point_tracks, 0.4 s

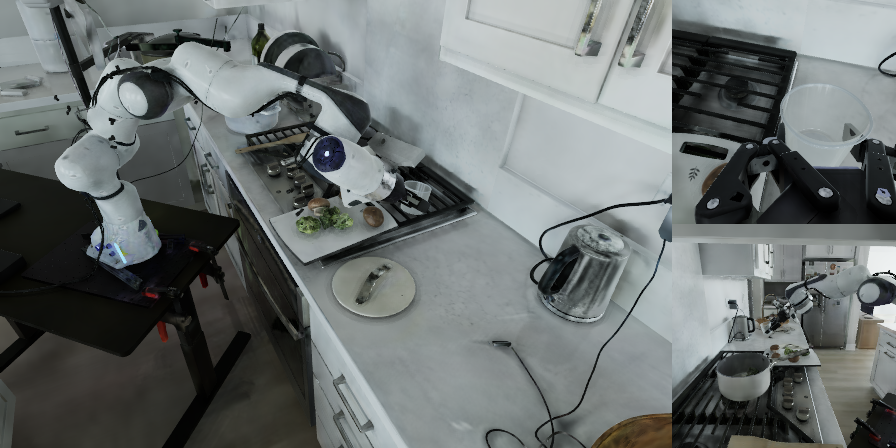R 196 -53 1039, 61 22 76, 64 42 -64, 61. Camera 744, 0 -80 -61
0: (390.6, 188.8, 0.947)
1: (403.2, 196.1, 1.065)
2: (428.4, 209.0, 1.013)

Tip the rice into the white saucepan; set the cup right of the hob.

0: (401.6, 217.2, 0.967)
1: (419.9, 217.6, 1.076)
2: (442.0, 234.3, 1.022)
